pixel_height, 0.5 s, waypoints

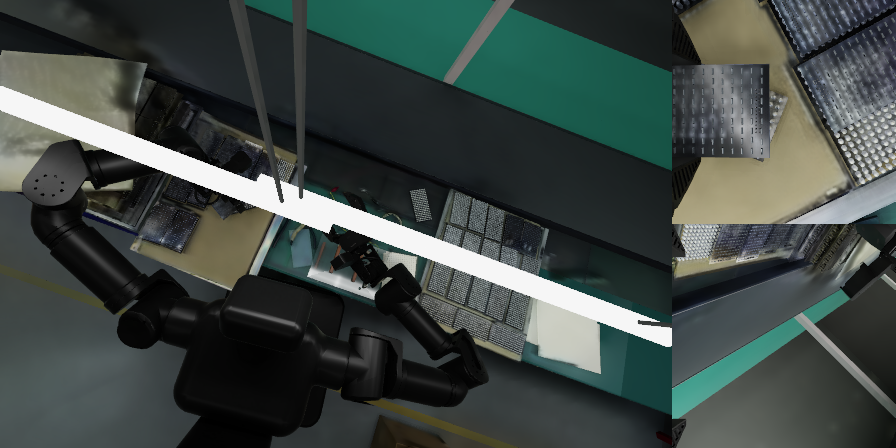R 82 928 269, -50 13 86, 56 -71 43, 108. L -237 1073 296, 0 100 -1, 65 0 -76, 68. Camera 1177, 10 97 20, 99 -11 0

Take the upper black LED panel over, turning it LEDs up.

R329201243500499501500 L288199139506477452484
